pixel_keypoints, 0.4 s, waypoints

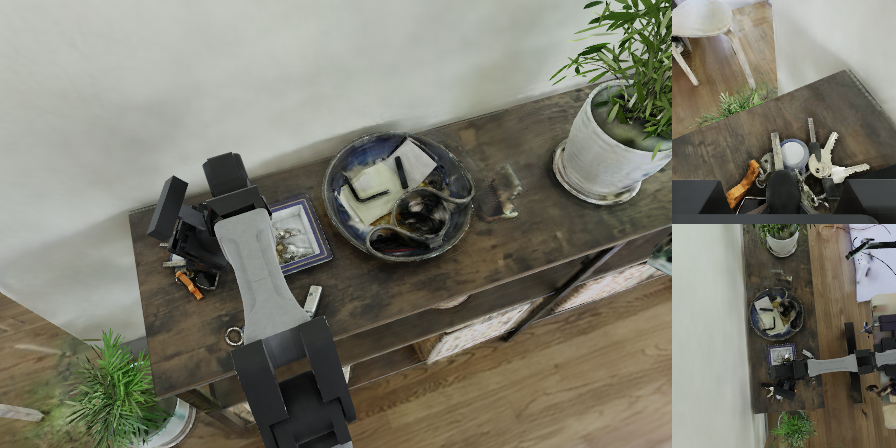R -223 63 806, -70 29 65, 11 -86 50, 26. Camera 757, 0 -50 -87

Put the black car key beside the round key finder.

R407505429361536445364519428
